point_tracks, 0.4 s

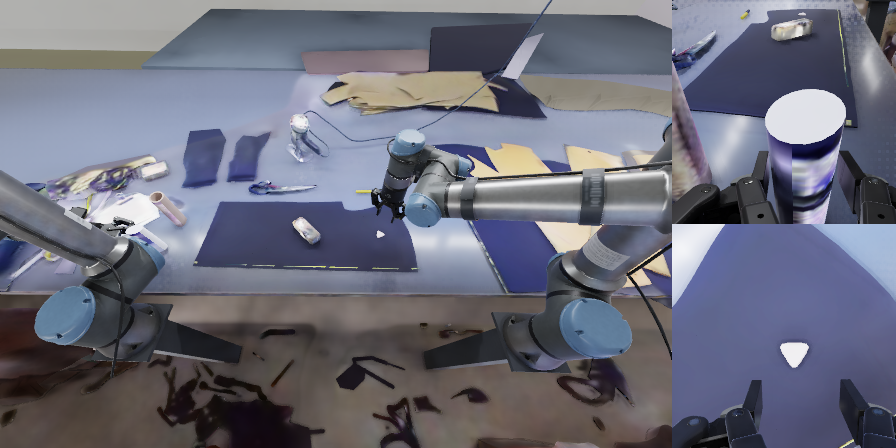R 180 -28 811, -1 58 82, 80 49 -34, 54. L -681 46 790, 91 11 40, 15 82 -56, 49. Camera 770, 1 -57 -82
0: (393.1, 193.2, 0.714)
1: (377.1, 211.3, 0.824)
2: (395.1, 221.1, 0.799)
10: (96.5, 233.9, 0.743)
11: (138.7, 245.6, 0.771)
12: (145.3, 229.0, 0.810)

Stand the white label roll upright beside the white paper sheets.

0: (393.0, 193.3, 0.714)
1: (377.2, 211.4, 0.824)
2: (395.1, 221.2, 0.799)
10: (97.8, 234.3, 0.747)
11: (141.7, 240.8, 0.787)
12: (144.3, 234.1, 0.802)
